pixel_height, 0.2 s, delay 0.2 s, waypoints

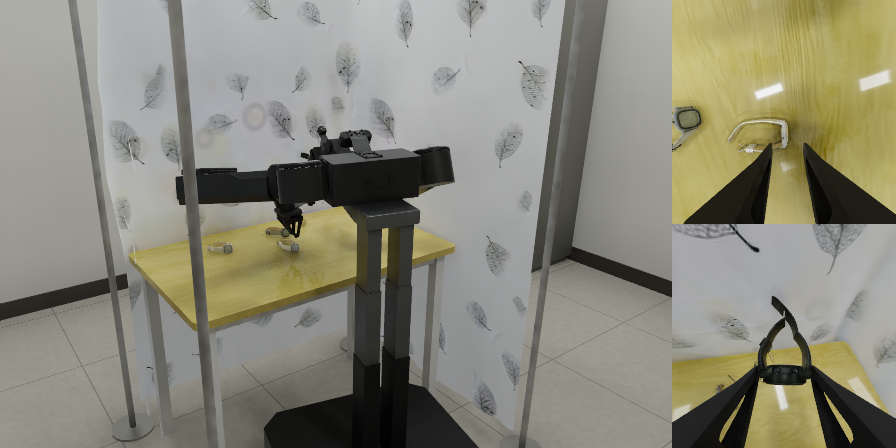R -64 538 2145, -39 52 76, 89 0 46, 56. L -143 723 1895, 23 97 9, 45 -3 -89, 35. Base. Camera 794, 0 34 94, 100 0 0

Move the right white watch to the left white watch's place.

R318173223497497498481 L284226093499496502501 B500500500
